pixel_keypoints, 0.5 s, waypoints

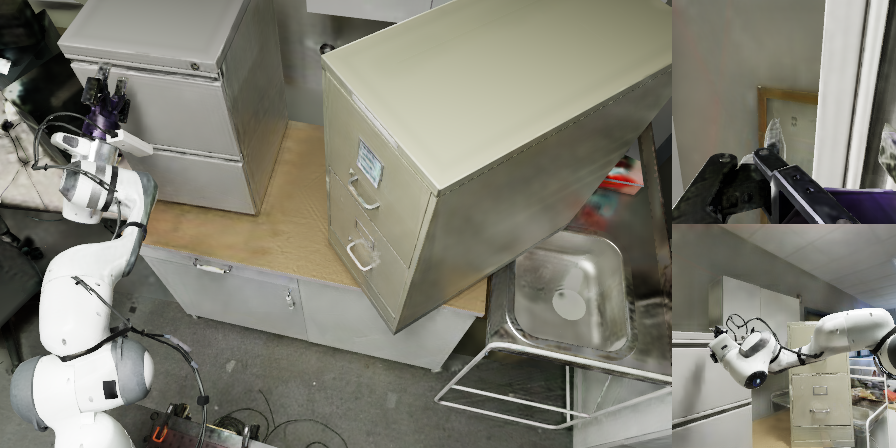R -503 -345 1089, 17 -98 9, 8 11 99, 70. Camera 1420, 0 -51 -86

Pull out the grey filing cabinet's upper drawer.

R272336510272246507294274512
